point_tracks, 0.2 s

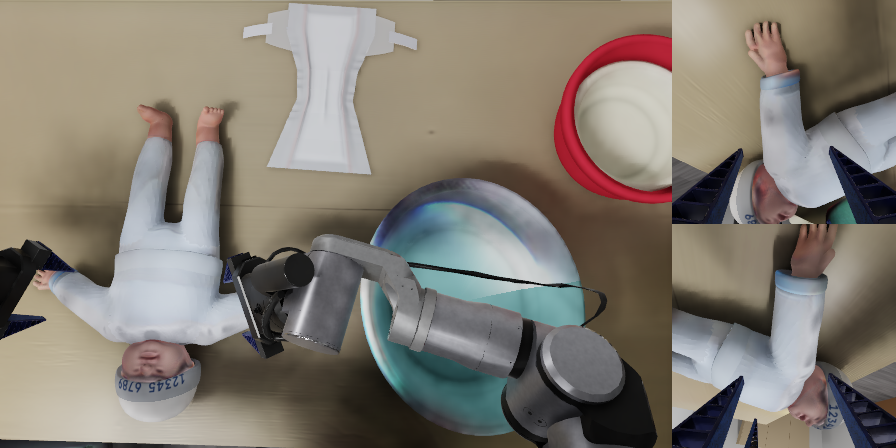R -150 128 845, -44 16 88, 33 94 0, 85. L -440 108 852, 25 16 95, 50 -87 1, 86. Camera 970, -1 -14 -99
0: (264.2, 304.8, 0.739)
1: (227.2, 274.7, 0.845)
2: (250.0, 338.9, 0.845)
10: (-13.5, 290.0, 0.737)
11: (70.3, 263.7, 0.853)
12: (35.7, 323.1, 0.851)

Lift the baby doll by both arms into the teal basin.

0: (266.7, 305.1, 0.764)
1: (230.4, 277.4, 0.871)
2: (252.4, 340.1, 0.868)
10: (4.6, 289.4, 0.761)
11: (82.2, 265.3, 0.878)
12: (47.8, 322.6, 0.874)
